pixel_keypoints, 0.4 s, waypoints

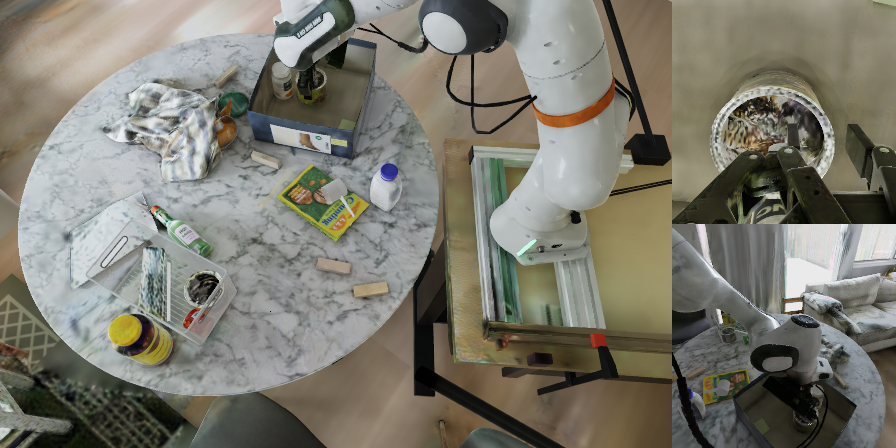R -71 -361 1224, 2 43 90, -15 89 -43, 40. Camera 992, 0 -45 -89

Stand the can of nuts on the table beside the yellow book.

R471252506475293503472315506
